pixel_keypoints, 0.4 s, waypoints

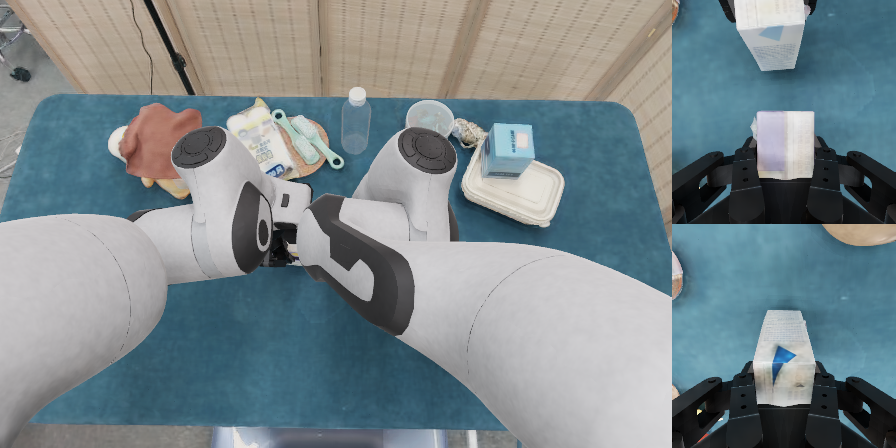R 28 35 778, -22 36 91, -3 93 -38, 37. L -86 39 798, 23 40 89, -13 92 -38, 37. Camera 835, -1 -37 -93

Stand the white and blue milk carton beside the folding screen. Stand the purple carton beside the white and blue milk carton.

R534496518515524506515540524 L430499515454543523455528506
